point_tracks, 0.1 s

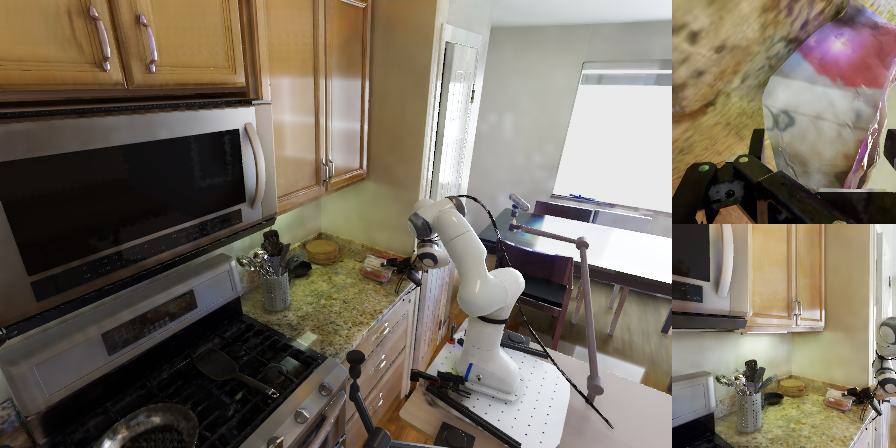R 256 233 1877, -83 22 52, -55 -46 -70, 86. Camera 985, 0 -92 -38
0: (405.9, 264.6, 1.815)
1: (389.2, 271.9, 1.914)
2: (380.0, 264.4, 1.840)

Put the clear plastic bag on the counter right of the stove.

0: (405.8, 264.6, 1.816)
1: (389.2, 272.0, 1.915)
2: (379.9, 264.4, 1.841)
